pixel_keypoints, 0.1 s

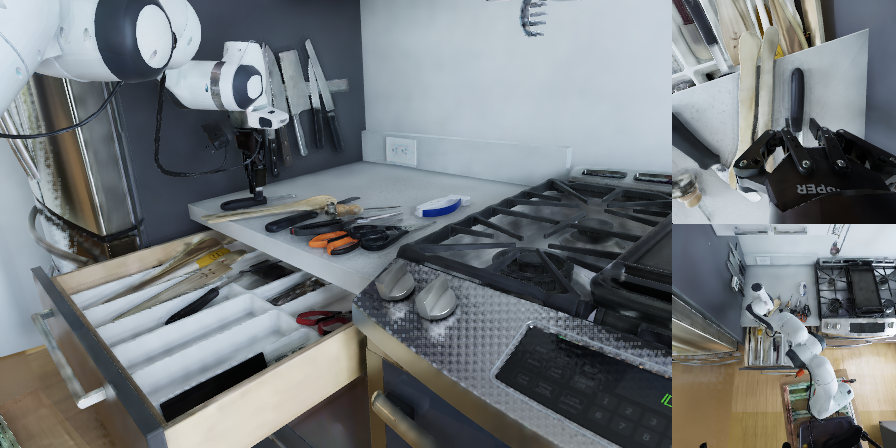R -196 -78 1128, 1 89 45, -41 -41 82, 39. Camera 321, -7 -94 -33

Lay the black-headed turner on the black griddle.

R408351460416432458409419464
